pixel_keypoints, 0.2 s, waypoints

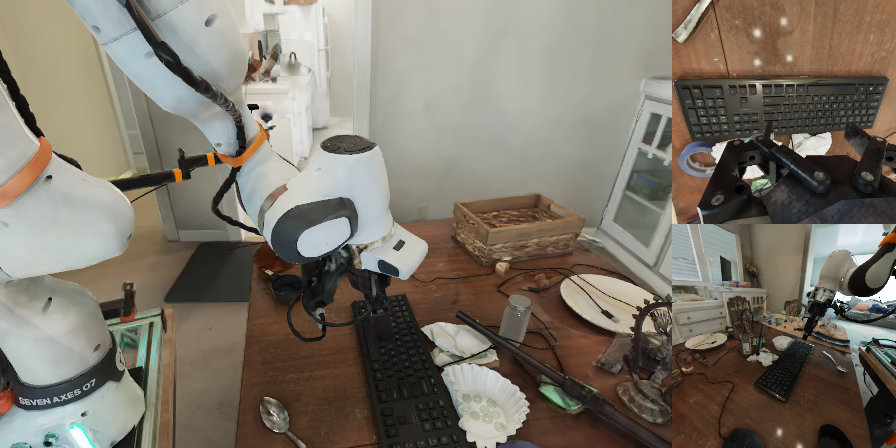R 75 172 664, 17 79 59, -12 -58 81, 85. Camera 617, -2 -89 -46

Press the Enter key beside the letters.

done
